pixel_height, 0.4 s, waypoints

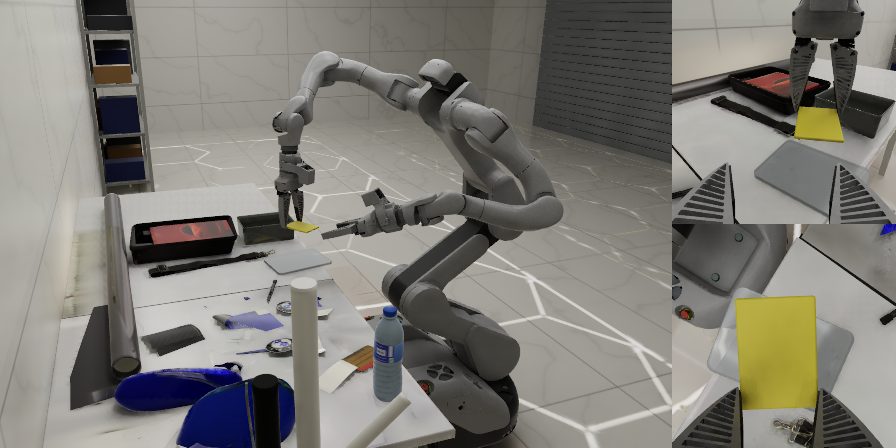R -151 684 1900, 0 100 0, -62 0 -78, 66. L -9 664 1755, -82 37 43, 47 0 88, 88. Camera 831, 0 34 94, 100 0 0

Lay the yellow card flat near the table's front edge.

R294223148500496499489 L329230163500509499502
